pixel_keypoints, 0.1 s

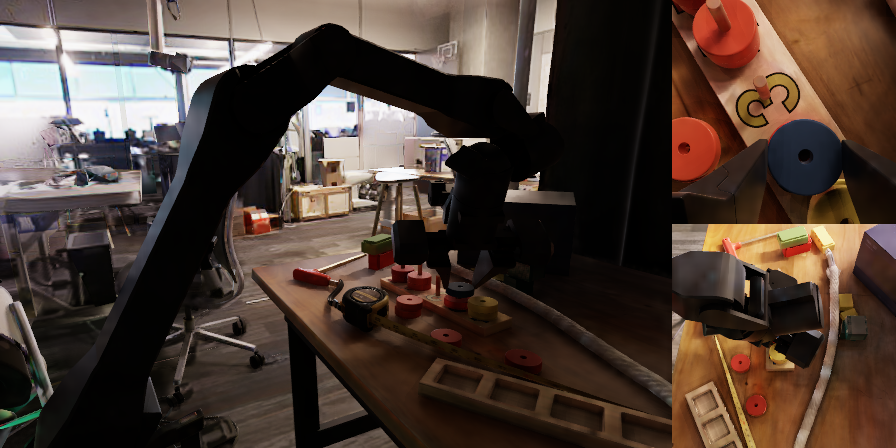R 167 77 580, 3 77 64, 100 -1 -4, 33. Camera 249, -2 -98 -21

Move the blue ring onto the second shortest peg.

R638487502605591502641591502
